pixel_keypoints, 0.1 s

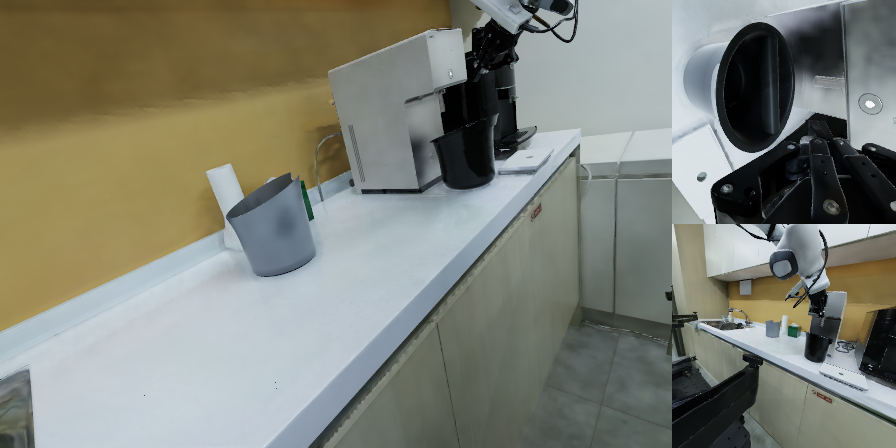R 331 -349 786, -19 54 82, -50 -77 40, 1. Camera 656, -25 -92 -31

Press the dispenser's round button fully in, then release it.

R666198501632272512629266506
